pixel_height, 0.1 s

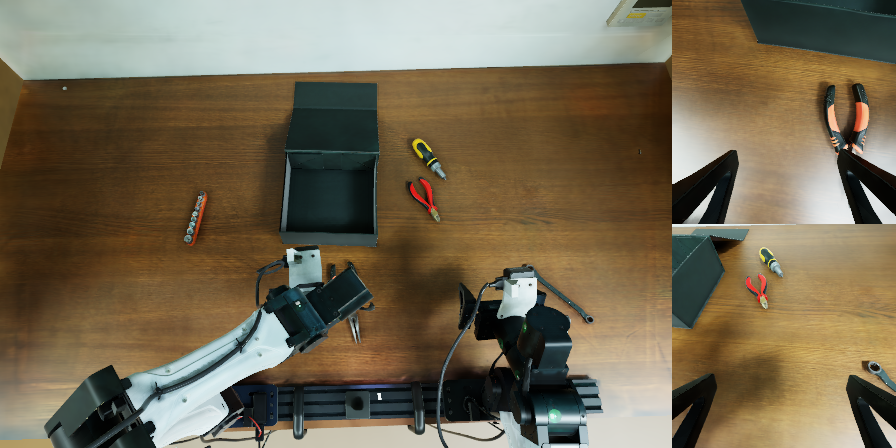R 269 801 173, -10 57 82, 100 5 9, 97. L -62 812 163, -9 90 42, 99 3 15, 78. Camera 914, -1 94 35, 100 1 0

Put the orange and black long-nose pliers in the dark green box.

L327296101492496495499
